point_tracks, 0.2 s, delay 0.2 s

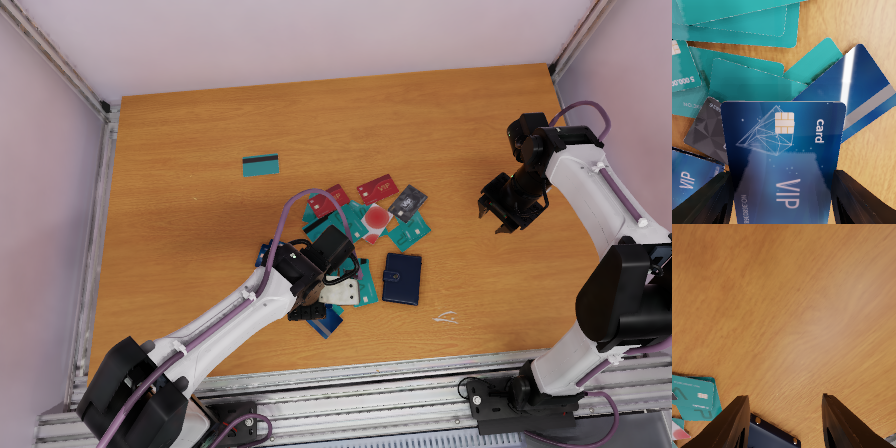R 313 -6 818, -12 45 88, 65 71 -28, 37. L -53 140 798, 1 29 96, 7 96 -29, 53. Camera 864, -2 -34 -94
0: (523.5, 189.4, 0.712)
1: (481.4, 211.0, 0.826)
2: (503.1, 231.2, 0.810)
10: (303.4, 287.0, 0.683)
11: (309.8, 314.6, 0.788)
12: (308.0, 277.0, 0.809)

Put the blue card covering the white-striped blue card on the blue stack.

0: (523.4, 189.4, 0.712)
1: (481.5, 211.0, 0.826)
2: (503.0, 231.1, 0.810)
10: (275.3, 257.5, 0.698)
11: (283.4, 289.2, 0.801)
12: (288.4, 255.3, 0.823)
